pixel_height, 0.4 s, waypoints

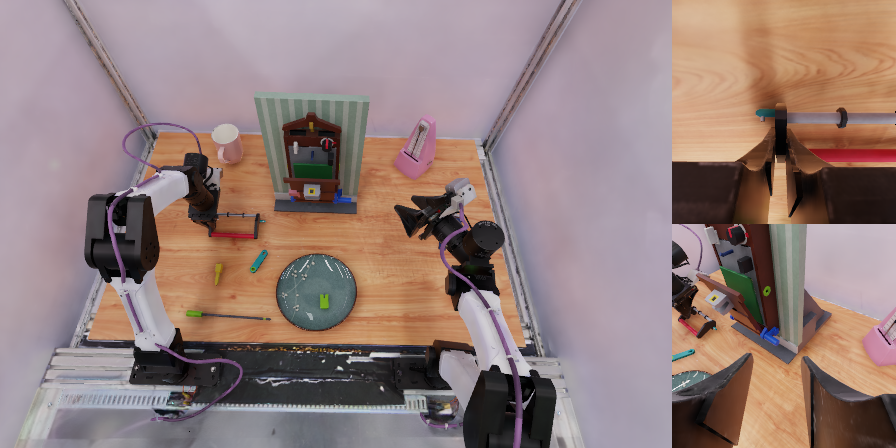R 177 660 442, -60 -5 80, 79 7 60, 44. L -338 895 519, 1 97 24, 100 -1 -4, 8. Camera 917, 2 86 50, 100 -2 0

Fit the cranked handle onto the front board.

R391215245471516535501 L212212094517502496492
